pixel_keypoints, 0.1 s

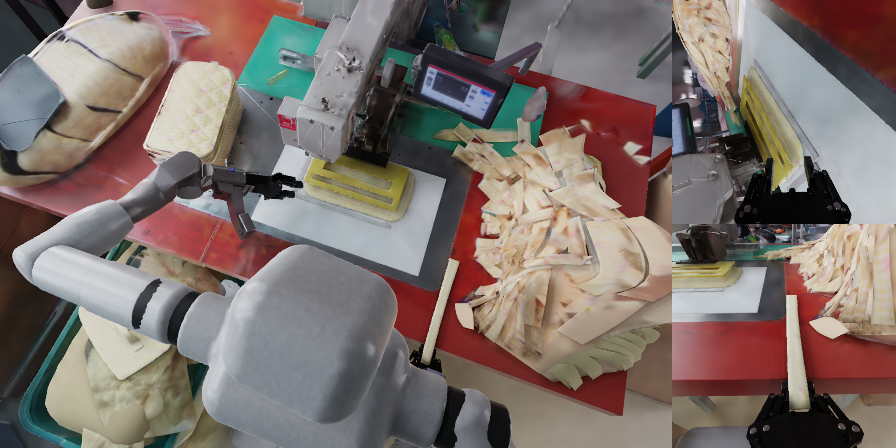R 213 299 1010, 32 -64 70, 93 33 -12, 21. L -107 -88 1100, 84 9 54, -51 46 73, 39. Camera 1050, 0 -36 -93

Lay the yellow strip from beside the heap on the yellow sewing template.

R582760490585686490597693492 L414439500452458503464438498
